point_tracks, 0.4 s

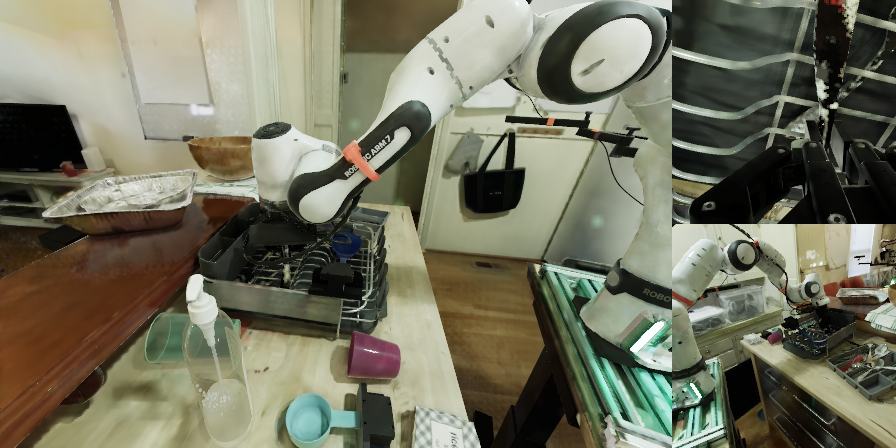R -130 86 706, -5 74 67, -99 3 -10, 12. Camera 458, 3 -90 -44
0: (282.8, 222.7, 0.625)
1: (292.8, 256.4, 0.707)
2: (280.4, 256.9, 0.704)

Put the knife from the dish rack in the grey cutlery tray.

0: (283.4, 208.0, 0.608)
1: (291.2, 244.3, 0.690)
2: (283.1, 244.6, 0.688)
